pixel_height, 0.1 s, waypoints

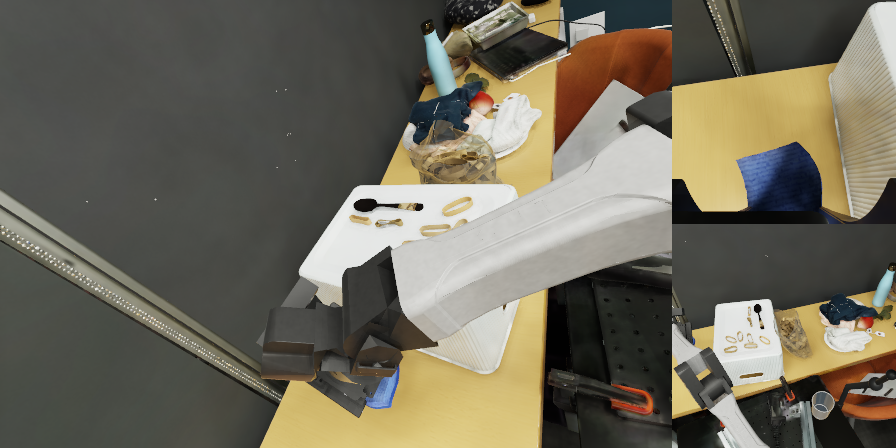R -194 438 210, -54 73 41, 59 -1 81, 49. Camera 582, -32 58 75, 88 48 0

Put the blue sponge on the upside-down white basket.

R350336204498496508459
